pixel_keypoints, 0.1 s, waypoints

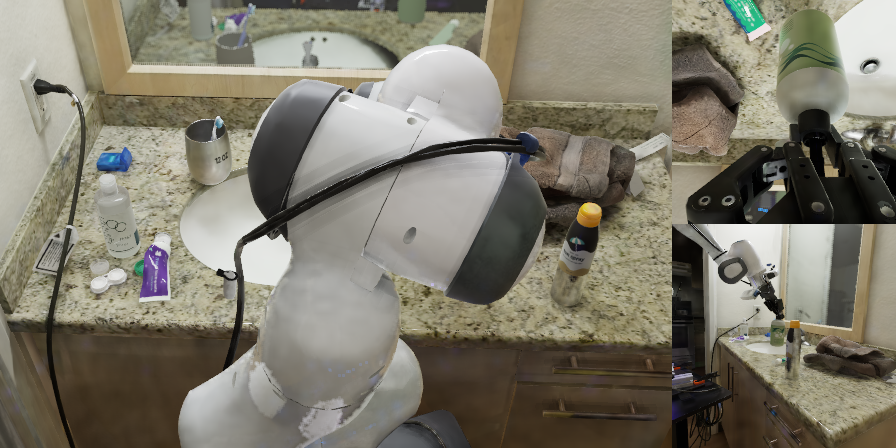R 149 -89 1219, 2 22 97, -100 -2 3, 27. Camera 946, 0 -74 -67

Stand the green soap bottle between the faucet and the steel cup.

R552308513553351513540351511
